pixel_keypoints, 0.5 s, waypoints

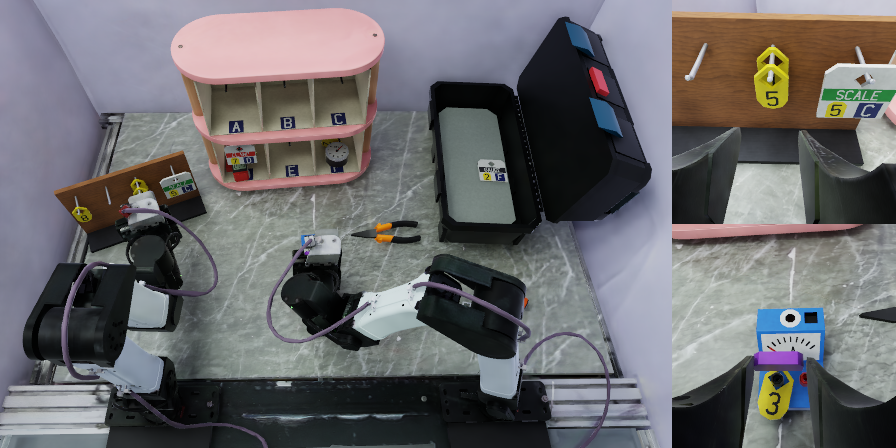R -45 62 991, -10 -71 70, 99 -4 11, 36. L -380 -21 984, -42 -77 49, 91 -34 24, 41. Camera 961, 2 -52 -85

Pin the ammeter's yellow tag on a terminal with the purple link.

R486624508477552511487552507 L327555500329476501297493499
